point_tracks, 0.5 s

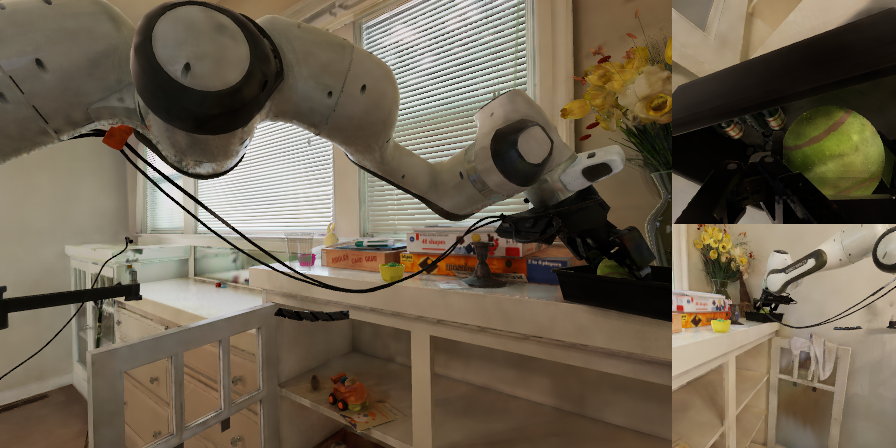R 452 86 530, 61 80 0, 2 -2 100, 64. Camera 143, -3 -100 -1
0: (581.1, 218.1, 0.530)
1: (652.6, 285.2, 0.488)
2: (606.8, 275.2, 0.572)

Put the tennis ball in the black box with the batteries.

0: (574.1, 198.8, 0.530)
1: (649.7, 264.4, 0.481)
2: (598.3, 257.2, 0.577)
